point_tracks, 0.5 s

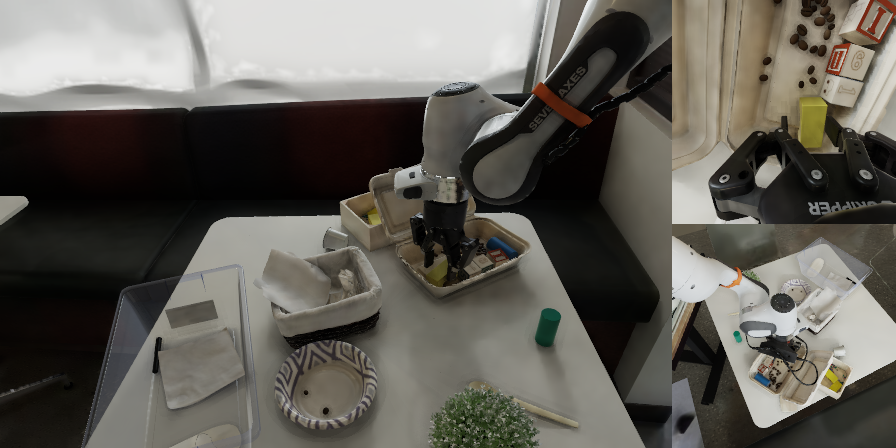R 200 85 833, 7 83 55, 63 39 -67, 52. Camera 581, -8 -83 -56
0: (444.3, 215.8, 0.767)
1: (425.7, 260.1, 0.857)
2: (455.2, 277.3, 0.809)

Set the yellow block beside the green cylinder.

0: (445.2, 214.9, 0.766)
1: (426.5, 259.4, 0.856)
2: (456.3, 276.5, 0.808)
